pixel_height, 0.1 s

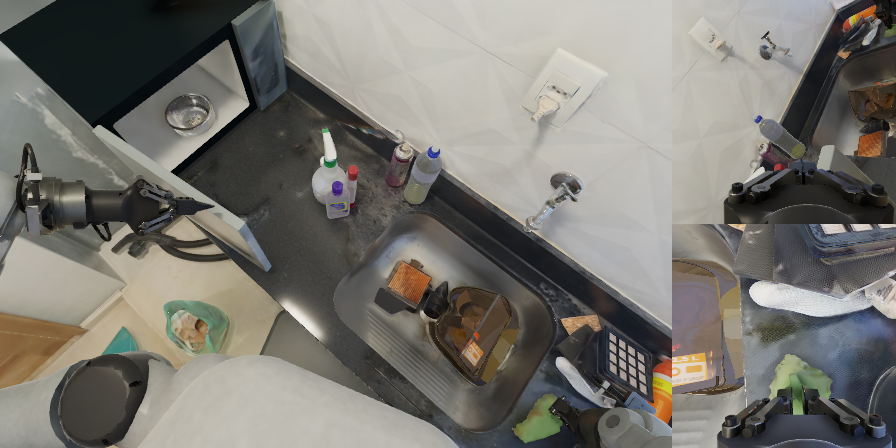R 476 905 -78, 13 99 8, 72 -4 -69, 11. L -214 573 261, 87 45 21, -15 63 -77, 0. Camera 935, 0 93 37, 100 0 0

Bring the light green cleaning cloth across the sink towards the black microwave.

R556411041500500500489 L209206362500500500500
